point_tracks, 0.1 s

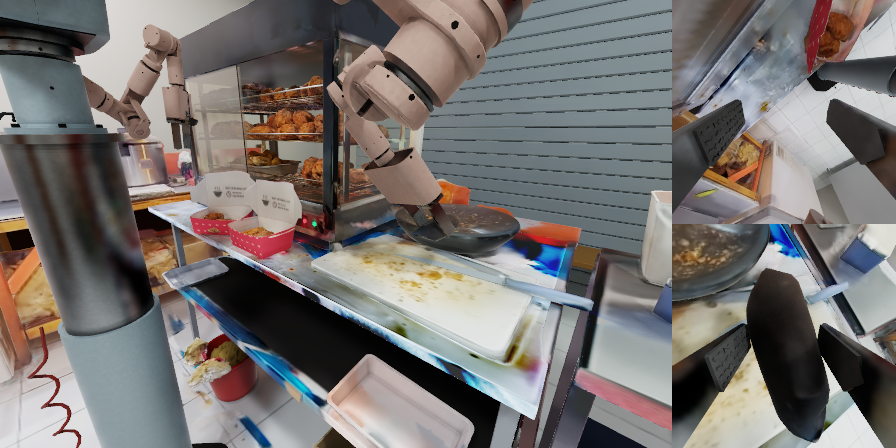R 212 6 607, 63 71 32, 35 10 -93, 65. L -562 -290 1044, -3 97 26, 13 26 -96, 82. Camera 335, 0 -95 -31
0: (404.2, 184.4, 0.569)
1: (422.9, 224.6, 0.646)
2: (450.1, 228.9, 0.567)
10: (179.2, 110.1, 1.014)
11: (177.2, 144.9, 0.996)
12: (187.8, 145.1, 1.093)

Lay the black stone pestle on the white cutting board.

0: (385.4, 204.3, 0.588)
1: (419.7, 241.9, 0.628)
2: (427.9, 245.9, 0.585)
10: (178.6, 110.4, 1.014)
11: (176.6, 145.2, 0.996)
12: (187.3, 145.4, 1.093)
